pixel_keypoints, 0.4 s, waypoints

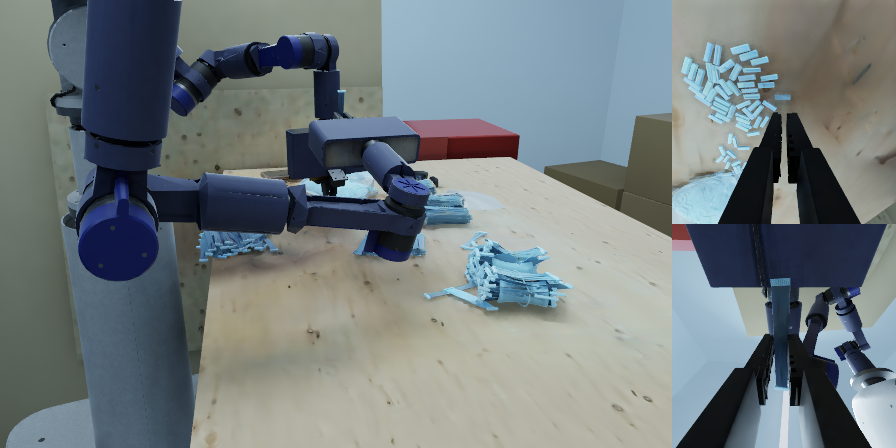R 10 -175 961, -29 -48 83, -96 10 -28, 9. L -12 -35 1092, 2 94 33, -92 14 -36, 4. Camera 365, 0 -94 -33

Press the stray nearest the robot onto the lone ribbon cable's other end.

R530383500512343499500344501 L491384501486478500499474502
